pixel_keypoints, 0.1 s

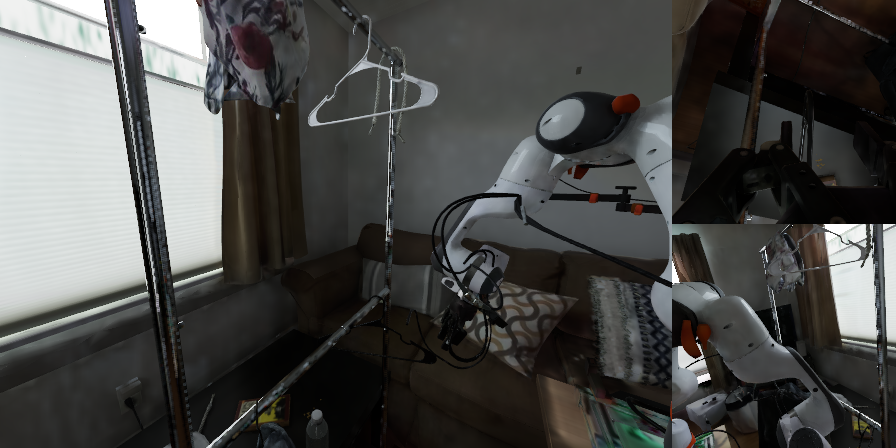R 354 388 806, -36 90 23, -19 17 -97, 47. Camera 807, -1 -98 -17

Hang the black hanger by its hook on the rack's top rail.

R624631500604665506609687494
